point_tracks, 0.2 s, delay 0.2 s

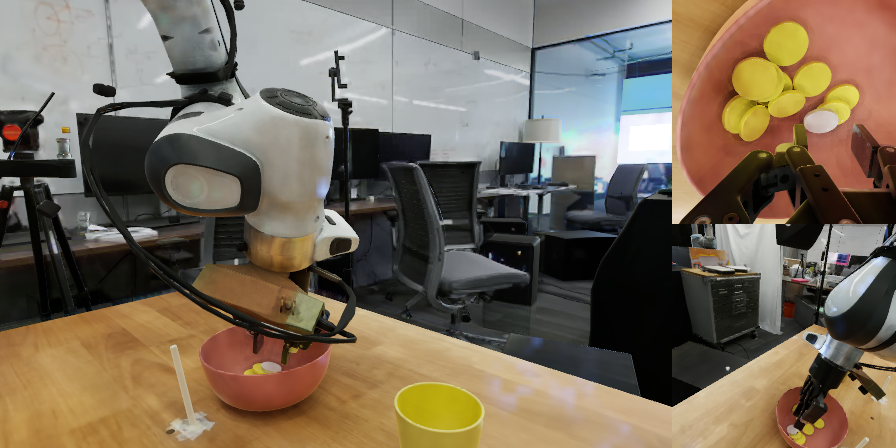R -86 172 579, -14 84 52, -94 -27 19, 40. Camera 296, -2 -99 -14
0: (278.7, 281.9, 0.516)
1: (293.3, 356.2, 0.573)
2: (253.4, 341.8, 0.585)

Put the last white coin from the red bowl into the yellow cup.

0: (283.6, 283.3, 0.535)
1: (295.2, 359.7, 0.584)
2: (256.4, 345.0, 0.597)
